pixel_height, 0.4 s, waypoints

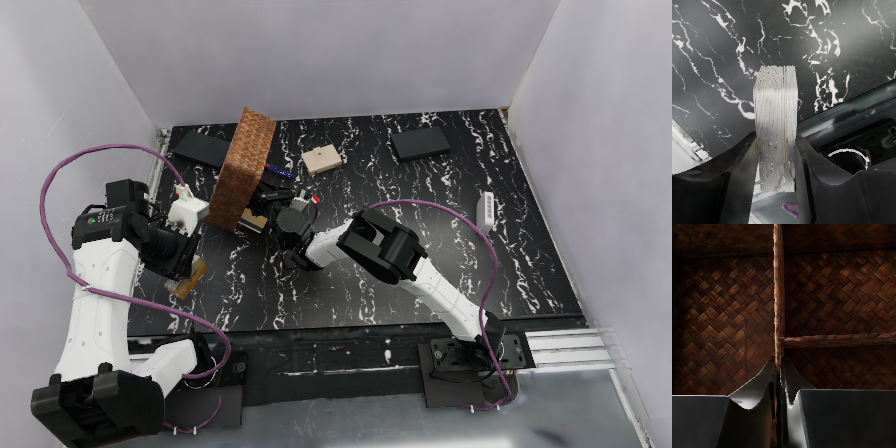R -217 698 551, -41 -20 89, -49 87 -4, 3. L -326 697 313, 16 93 32, 90 -1 -44, 25. Camera 868, -1 86 52, 100 1 0

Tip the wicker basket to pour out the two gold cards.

R249171196505501508497 L183268171500500500493
